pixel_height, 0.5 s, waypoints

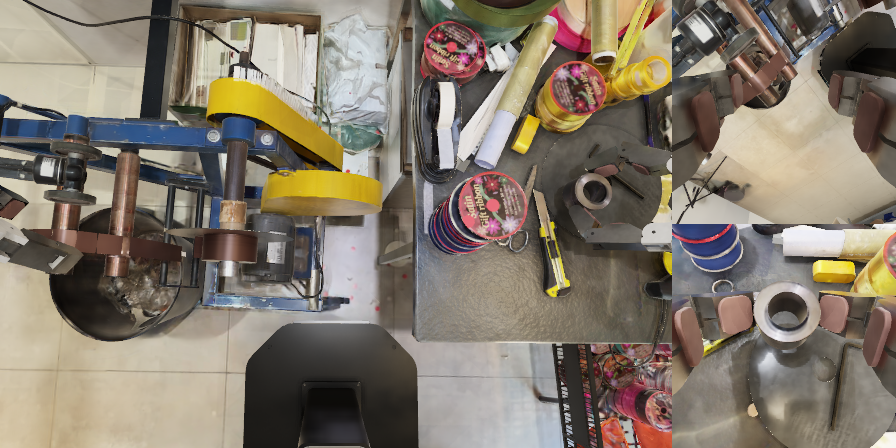R 421 763 158, -57 77 28, 43 -1 91, 38. L -407 678 78, 3 100 -8, 73 -8 -67, 102. Camera 838, 2 99 13, 100 -2 0

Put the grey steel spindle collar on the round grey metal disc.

R578183039499511501497 L043233160
